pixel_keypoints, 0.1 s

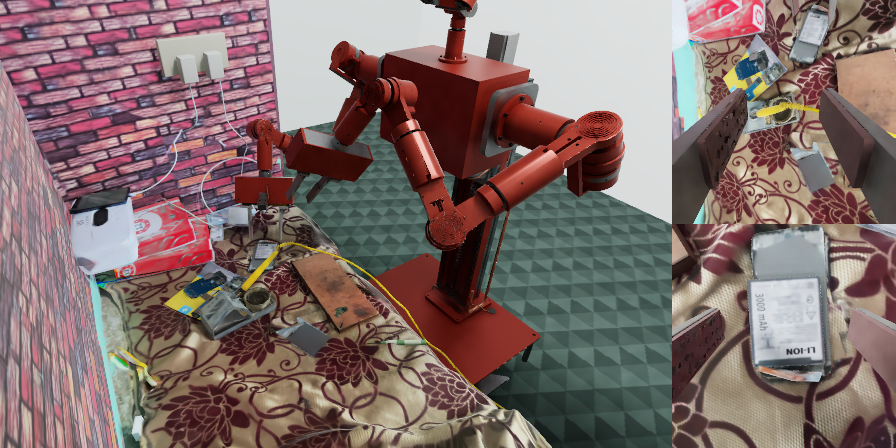R -204 32 1248, -2 99 17, -100 -2 3, 78. L -79 -64 959, -50 55 66, 84 11 54, 44. Camera 793, 0 -83 -56

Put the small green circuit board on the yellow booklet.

R430455500448517500413516500 L489414504476469502453463508
